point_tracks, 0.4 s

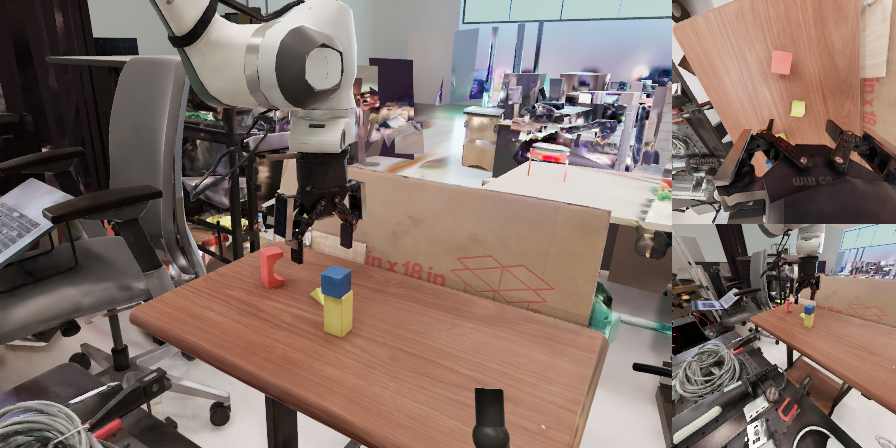R -20 47 726, -1 94 34, 78 -20 60, 88. Camera 369, 0 -94 -34
0: (322.6, 177.6, 0.686)
1: (292.6, 264.7, 0.694)
2: (349.8, 247.1, 0.759)

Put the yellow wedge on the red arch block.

0: (323.1, 186.0, 0.696)
1: (292.9, 271.1, 0.708)
2: (352.6, 254.5, 0.765)
